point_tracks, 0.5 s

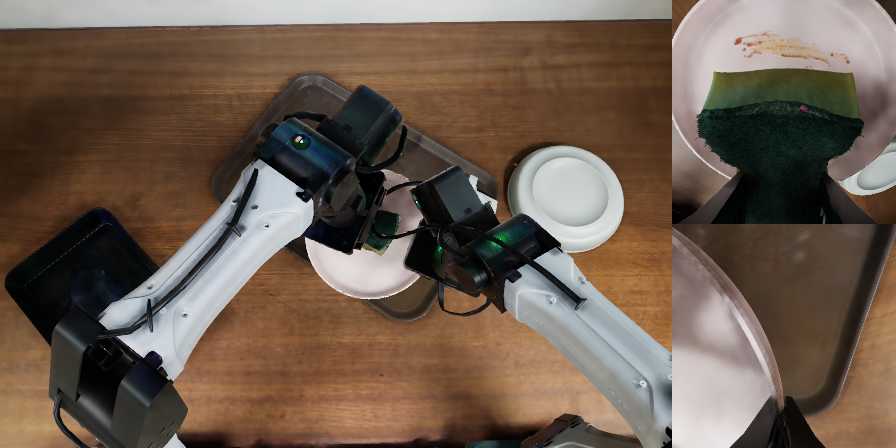R 128 45 832, -12 6 99, 91 41 9, 4. L 30 -3 771, 25 23 94, 40 -91 11, 34. Camera 921, 1 -36 -93
0: (458.1, 256.6, 0.713)
1: (422.3, 253.8, 0.831)
2: (437.8, 260.7, 0.833)
10: (336.1, 195.7, 0.658)
11: (368.4, 202.1, 0.774)
12: (351.3, 241.3, 0.768)

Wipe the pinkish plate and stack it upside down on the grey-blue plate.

0: (458.1, 256.7, 0.713)
1: (423.5, 254.4, 0.831)
2: (436.7, 260.2, 0.832)
10: (340.2, 196.1, 0.696)
11: (373.1, 202.0, 0.811)
12: (357.4, 237.6, 0.806)
